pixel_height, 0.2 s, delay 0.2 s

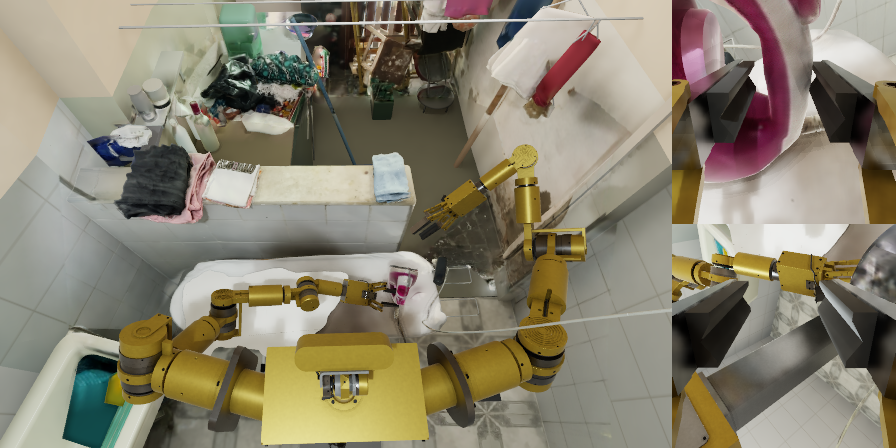R 264 1048 548, -70 64 -32, 66 75 5, 44. L 223 1357 428, 88 47 1, -18 37 -91, 37. Camera 1458, 0 87 48, 100 0 0

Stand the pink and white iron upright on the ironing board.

R419232413500500500502 L396299096500500500463
